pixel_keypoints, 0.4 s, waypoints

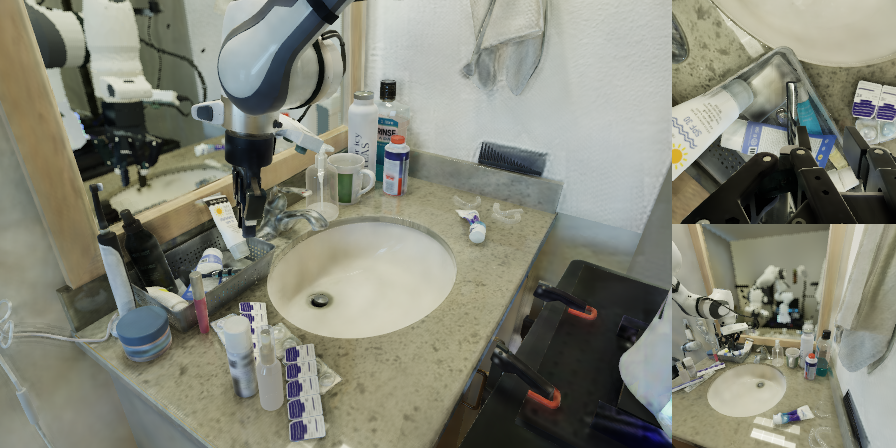R -152 4 739, -12 90 43, 39 44 -81, 32. Camera 504, 0 -86 -50

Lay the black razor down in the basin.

R400405516393493516401515513
